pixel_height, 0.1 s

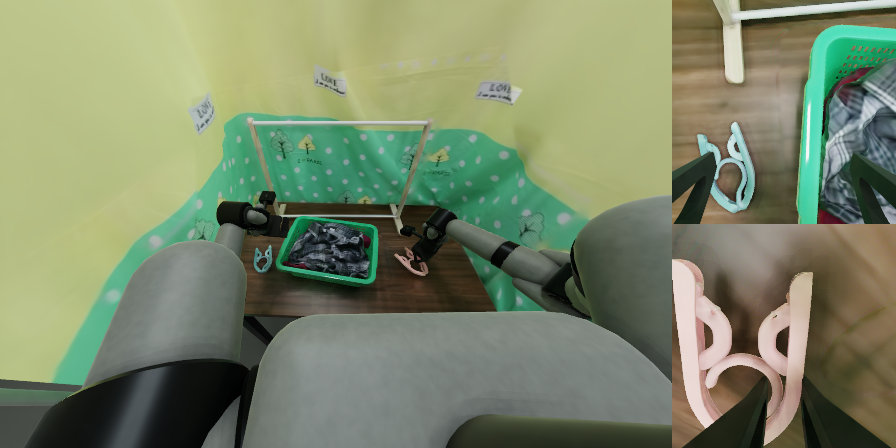R 323 628 413, -4 100 4, 77 1 64, 22. L -220 497 457, 7 82 57, 99 -1 -11, 89. Base. Camera 677, 0 72 69, 100 0 0

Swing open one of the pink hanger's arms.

R418258051500500500491 L275228180500500500501 B500500500
